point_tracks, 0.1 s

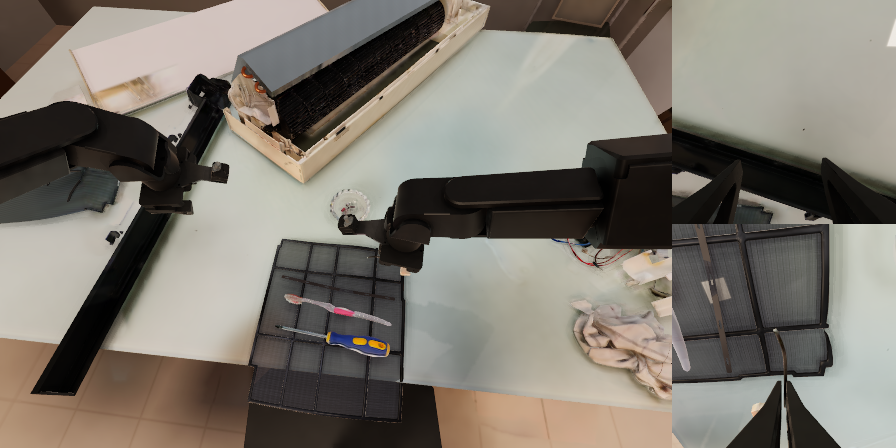R 107 63 551, -2 50 87, 22 -85 49, 3. L -279 -53 567, -1 30 95, 5 95 -30, 60. Base. Camera 582, 0 -50 -87
0: (408.5, 226.6, 0.447)
1: (392.9, 264.0, 0.546)
2: (394.5, 252.7, 0.557)
10: (152.5, 165.8, 0.452)
11: (186.7, 216.2, 0.555)
12: (190.8, 177.3, 0.578)
base: (0.000, 0.000, 0.000)

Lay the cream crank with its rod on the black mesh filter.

0: (392.0, 229.8, 0.455)
1: (379.9, 265.4, 0.554)
2: (381.0, 255.6, 0.564)
10: (152.5, 165.6, 0.452)
11: (186.8, 216.2, 0.555)
12: (190.8, 177.0, 0.578)
